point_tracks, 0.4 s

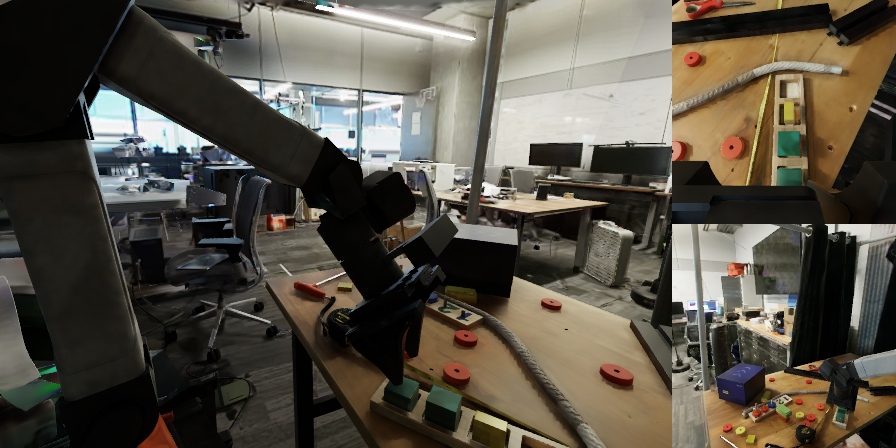R 81 171 411, 57 81 -11, -52 26 -81, 53. Camera 316, 1 -98 -22
0: (346.1, 281.1, 0.424)
1: (411.5, 345.4, 0.441)
2: (390.2, 380.5, 0.382)

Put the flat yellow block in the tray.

0: (336.5, 265.6, 0.436)
1: (398.5, 321.8, 0.469)
2: (386.7, 355.0, 0.404)
